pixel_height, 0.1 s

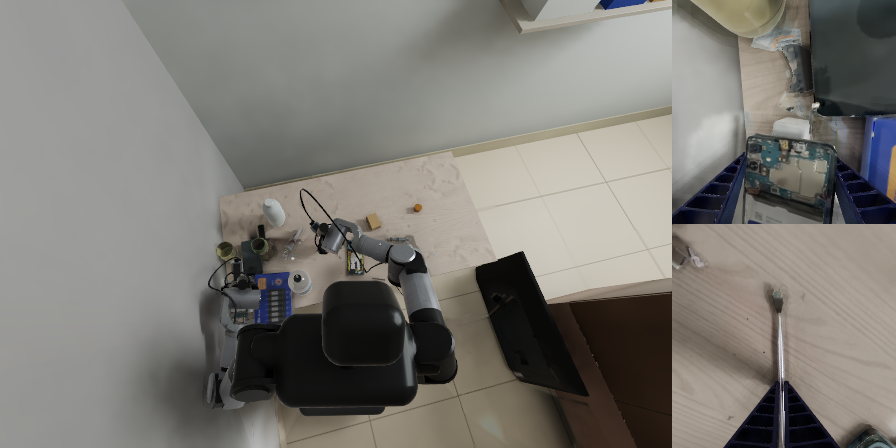R -20 1266 343, -18 97 17, 71 0 71, 6. L -397 1241 160, -32 89 32, 95 28 16, 71. Camera 1279, 1 94 33, 100 -1 0

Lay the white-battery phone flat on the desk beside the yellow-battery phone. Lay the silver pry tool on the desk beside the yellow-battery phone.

R329245013500500499494 L239285038500500500489
